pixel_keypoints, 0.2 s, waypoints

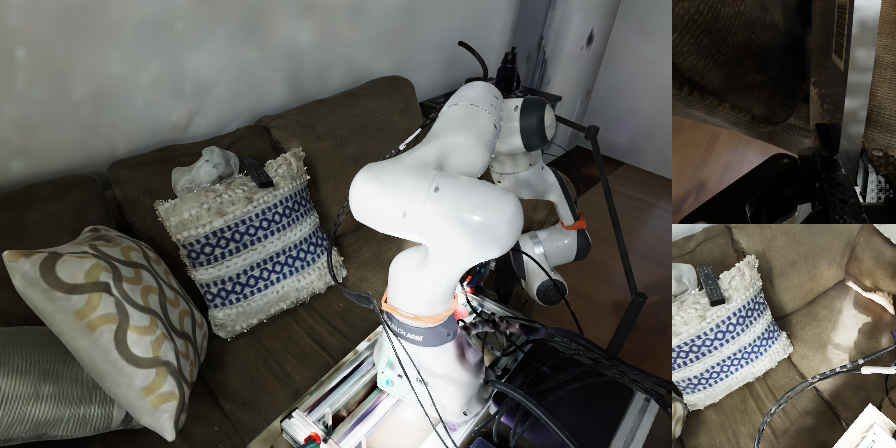R 570 118 1425, 19 -13 97, -2 -99 -13, 12. Camera 1158, 0 -82 -57

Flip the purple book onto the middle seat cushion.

R686560485677551486677541486
